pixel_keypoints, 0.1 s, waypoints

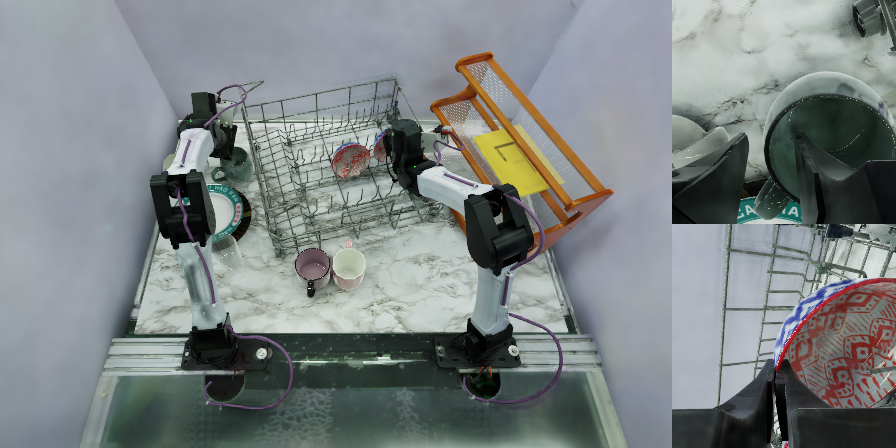R 153 -256 1029, 13 -66 74, 31 74 60, 4. L -341 -211 1104, -6 -13 99, 98 18 9, 35. Camera 948, 1 -49 -87

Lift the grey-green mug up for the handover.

R554400512553362512554369507 L376396509397403508376397507
